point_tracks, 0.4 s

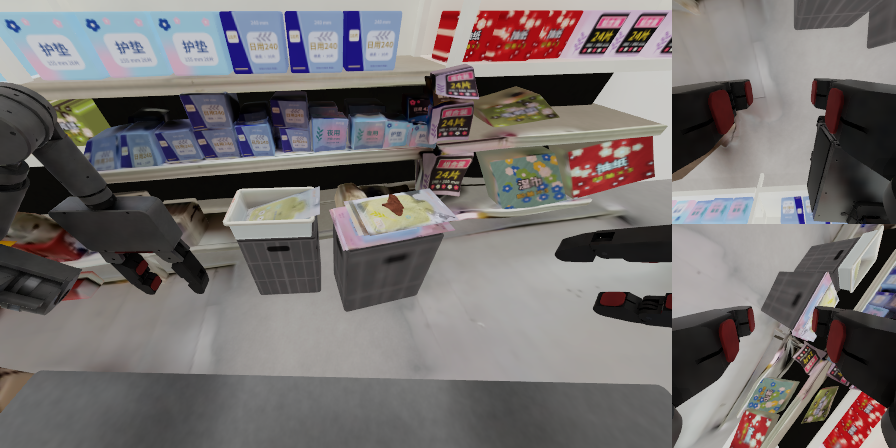R 463 97 419, -34 19 92, -61 -79 -6, 106. L -431 166 620, -1 71 70, 100 2 -1, 106. Base. Camera 1051, 0 -73 -68
0: (709.0, 279.1, 0.309)
1: (606.7, 303.5, 0.423)
2: (569.7, 250.0, 0.415)
10: (152.6, 258.3, 0.536)
11: (200.1, 285.8, 0.620)
12: (154.1, 284.6, 0.621)
base: (0.000, 0.000, 0.000)

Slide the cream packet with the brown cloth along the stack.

0: (664.0, 260.8, 0.348)
1: (561.1, 290.6, 0.443)
2: (553.5, 225.8, 0.452)
10: (152.6, 258.4, 0.536)
11: (200.1, 285.9, 0.619)
12: (154.1, 284.7, 0.621)
